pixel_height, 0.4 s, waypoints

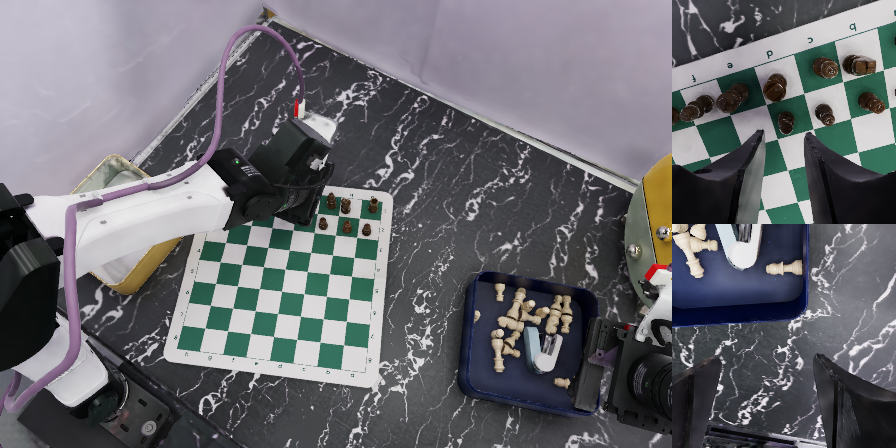R 321 611 45, 8 95 31, 97 0 -26, 69. L -63 698 343, 22 83 52, 92 1 -40, 29. Camera 768, -1 92 40, 100 1 0

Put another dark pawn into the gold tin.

R607393157500500500501 L303213035499501501501
